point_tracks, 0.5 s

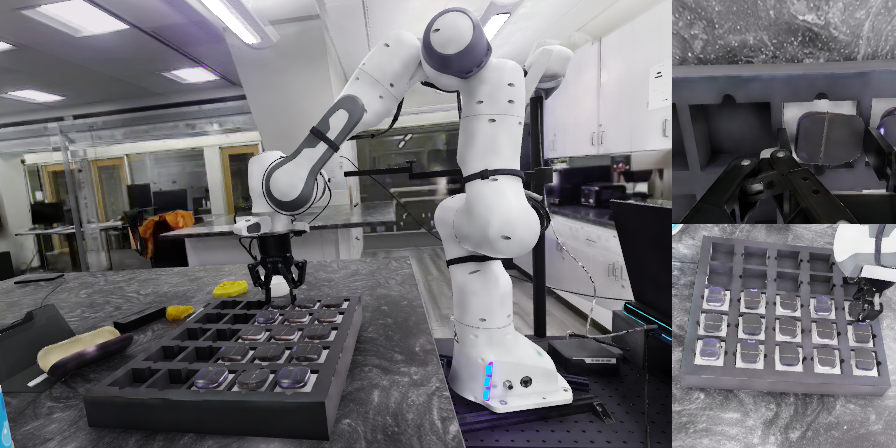R -131 182 881, 9 99 13, 97 -6 -22, 56. Camera 349, -8 -99 -13
0: (275.8, 251.1, 0.865)
1: (266.3, 300.4, 0.890)
2: (296.4, 300.1, 0.873)

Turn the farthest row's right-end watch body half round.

0: (276.1, 250.0, 0.863)
1: (266.4, 299.5, 0.887)
2: (296.6, 299.2, 0.870)
